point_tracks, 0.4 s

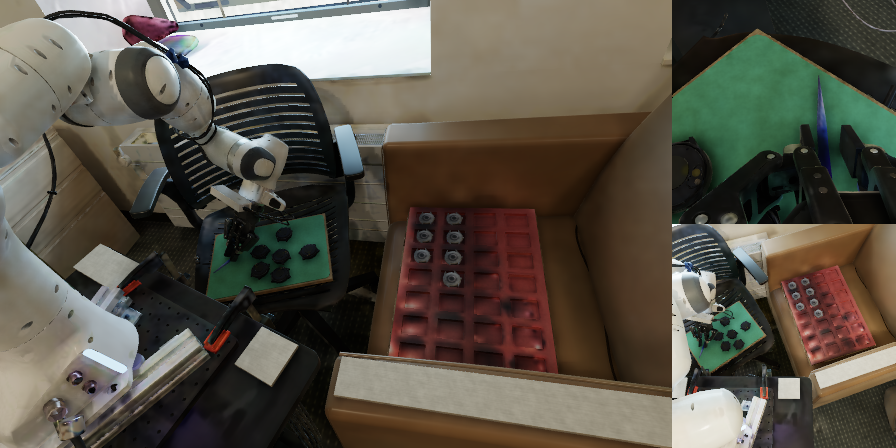R -293 87 1104, -39 91 14, -70 -39 59, 26. Camera 545, -19 -68 -71
0: (246.8, 215.8, 1.088)
1: (235.9, 258.5, 1.090)
2: (227.0, 251.4, 1.117)

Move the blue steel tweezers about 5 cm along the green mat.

0: (245.9, 214.3, 1.080)
1: (233.1, 255.1, 1.095)
2: (229.2, 251.8, 1.107)
